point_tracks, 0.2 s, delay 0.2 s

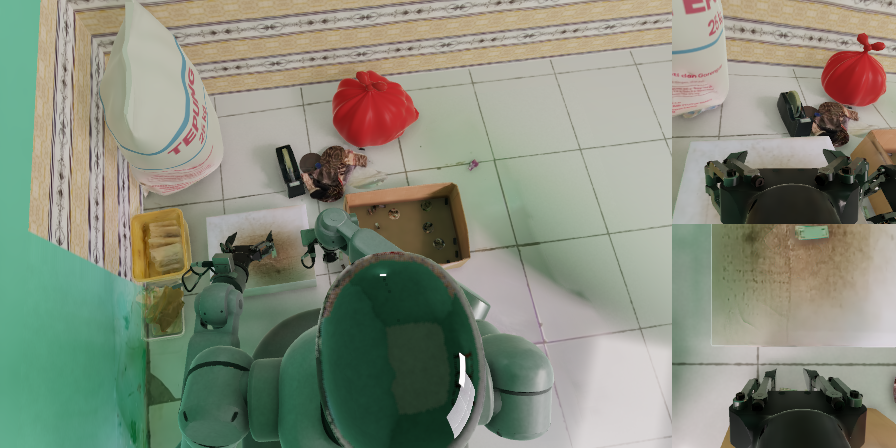R -31 90 1486, -9 27 96, -18 -95 26, 34. L -222 23 1333, 11 -52 85, 99 -5 -16, 97. Camera 1509, 2 -31 -95
0: (328.8, 244.4, 1.372)
1: (327.2, 262.6, 1.479)
2: (324.1, 245.1, 1.493)
10: (241.5, 258.4, 1.231)
11: (274.5, 231.7, 1.324)
12: (233.0, 233.6, 1.342)

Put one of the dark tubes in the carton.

0: (334.1, 251.6, 1.385)
1: (339.5, 269.9, 1.491)
2: (336.1, 253.8, 1.507)
10: (228.7, 260.6, 1.238)
11: (261.7, 232.2, 1.328)
12: (223.1, 241.1, 1.357)
